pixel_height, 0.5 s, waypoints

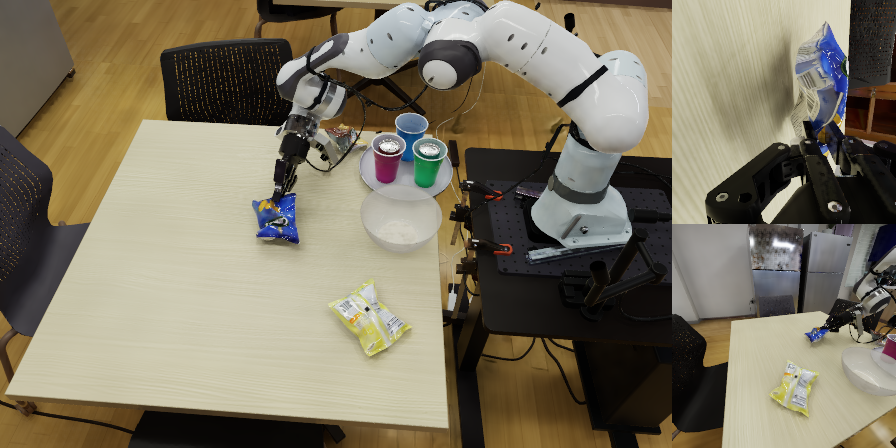R -146 1009 981, -29 47 -83, -16 -88 -44, 16. Camera 1077, 0 75 66, 100 0 0

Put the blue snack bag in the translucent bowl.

R280173156515487506501
